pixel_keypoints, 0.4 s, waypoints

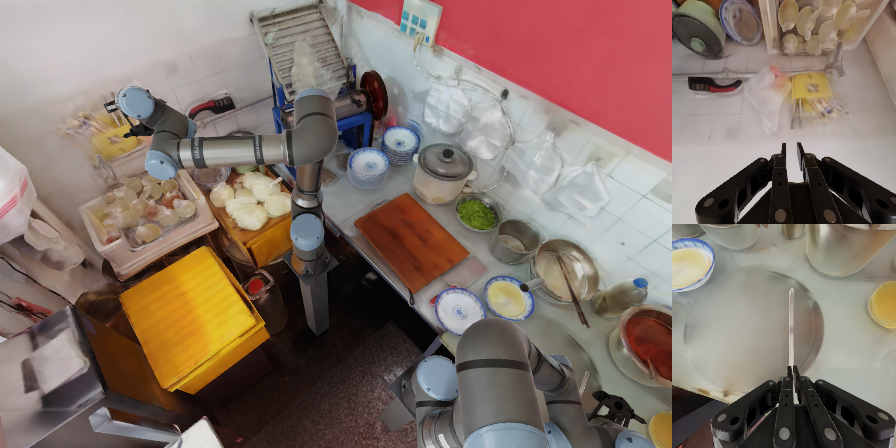R 685 557 981, 23 29 93, 80 49 -35, 5. L -668 -393 1088, -56 -30 77, -79 48 -39, 20. Camera 1207, 0 -57 -82

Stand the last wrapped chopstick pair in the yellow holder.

R786768366755749383762755386 L348288492339303504352298503
